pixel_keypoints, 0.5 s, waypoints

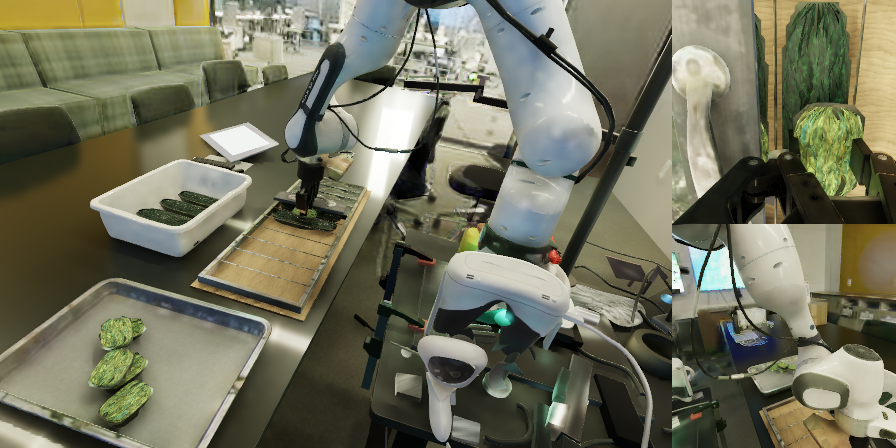R -89 -32 1101, -14 86 50, -28 45 -85, 39. Camera 586, 12 -86 -50

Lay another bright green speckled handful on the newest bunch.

R473430504470482490468487520
